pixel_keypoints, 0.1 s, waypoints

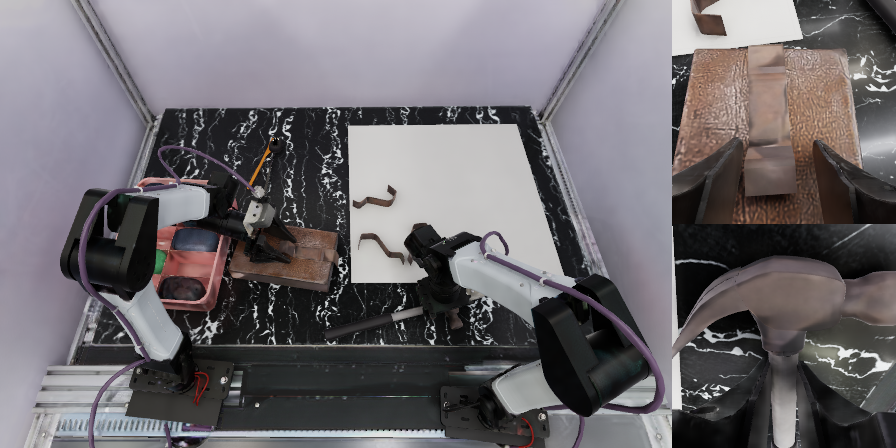R 200 180 856, 23 45 86, 24 83 -50, 17. L -105 54 875, 94 30 16, -18 84 -51, 48. Camera 852, -1 -51 -86

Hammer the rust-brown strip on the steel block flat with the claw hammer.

R590597500590616496593629506 L401511508450557507458513508
